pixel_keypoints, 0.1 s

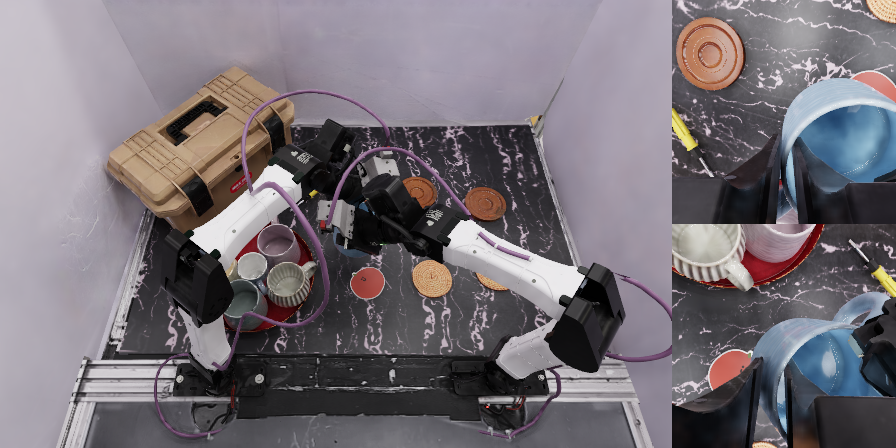R 24 33 861, -70 11 71, 11 -96 26, 17. L 42 -42 901, 60 20 77, 25 87 -42, 7. Camera 947, -2 -52 -86

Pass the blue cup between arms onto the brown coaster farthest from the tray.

R556514498510529500511516495 L484450497522492489513454508
